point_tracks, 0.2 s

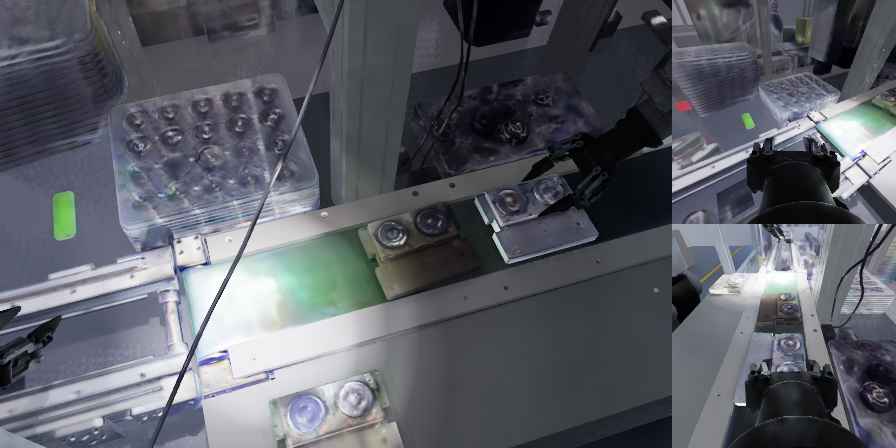R 313 -43 898, -71 53 46, -28 -82 50, 63. L -371 114 699, 18 -34 92, 97 19 -12, 55. Camera 778, 0 -52 -85
0: (604.4, 152.6, 0.843)
1: (546.1, 218.3, 0.877)
2: (522.3, 176.8, 0.919)
10: (-42.2, 373.4, 0.589)
11: (63.1, 322.9, 0.695)
12: (7.7, 310.1, 0.704)

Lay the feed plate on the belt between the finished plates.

0: (602.0, 154.6, 0.847)
1: (546.1, 223.8, 0.878)
2: (518.3, 174.5, 0.927)
10: (-42.4, 373.6, 0.589)
11: (63.2, 323.2, 0.695)
12: (7.2, 310.3, 0.704)
